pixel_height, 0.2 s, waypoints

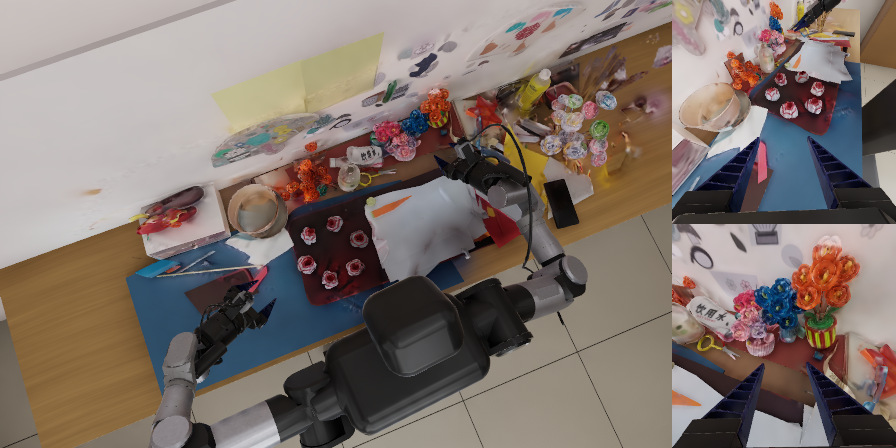R 343 1411 481, -54 53 65, 76 -1 65, 62. L -202 1336 37, 58 54 61, 72 1 -70, 71. Camera 1488, 0 99 17, 100 0 0

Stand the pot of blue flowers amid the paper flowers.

R439144063500503501495 L265291152500500500501
